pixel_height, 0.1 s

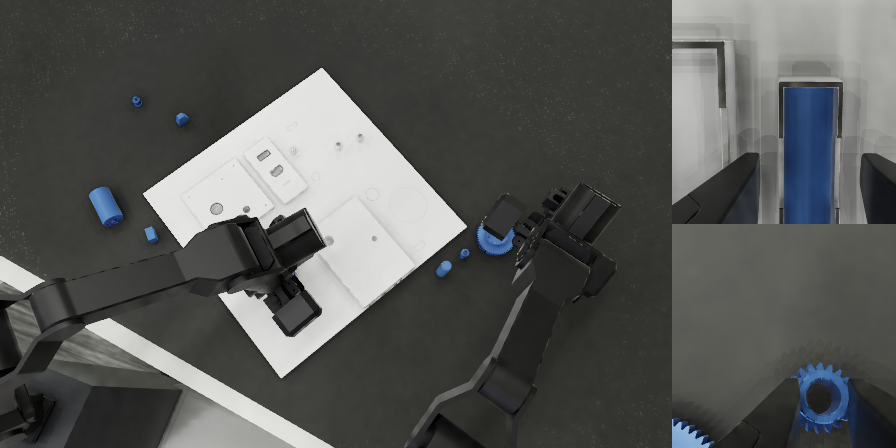R 321 851 240, 31 85 43, 81 0 -59, 11. L -95 868 175, 14 99 10, 62 -1 -78, 30. Camera 897, -1 96 29, 100 1 0

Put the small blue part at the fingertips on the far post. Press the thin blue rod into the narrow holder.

R545236045500500500494 L278279032500500500496
